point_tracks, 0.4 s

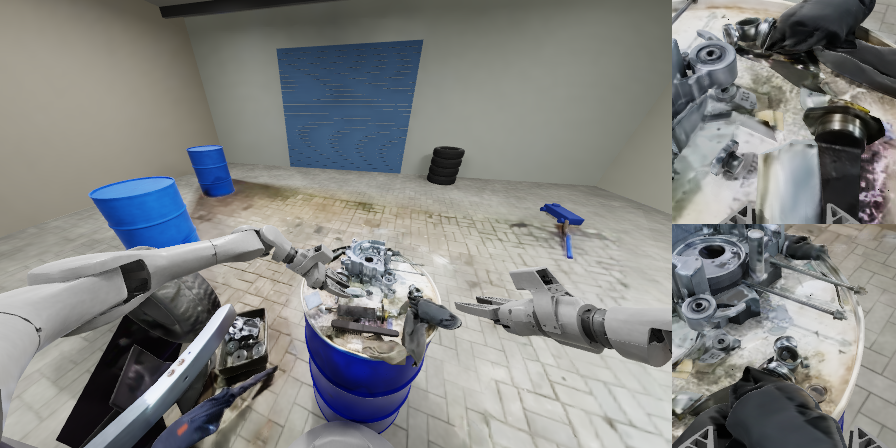R 378 222 544, -19 24 95, 97 -13 22, 65. L 37 241 704, 73 57 37, 3 52 -86, 33. Base. Camera 669, 0 -86 -51
0: (516.5, 311.4, 0.430)
1: (458.0, 306.5, 0.535)
2: (482.8, 299.9, 0.553)
10: (321.0, 274.6, 0.660)
11: (346.6, 296.5, 0.681)
12: (345.6, 284.6, 0.727)
base: (0.000, 0.000, 0.000)

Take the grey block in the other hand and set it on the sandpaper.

0: (516.6, 311.5, 0.429)
1: (458.0, 306.5, 0.534)
2: (482.8, 299.9, 0.553)
10: (297.4, 277.5, 0.648)
11: (322.0, 301.7, 0.667)
12: (323.8, 291.7, 0.704)
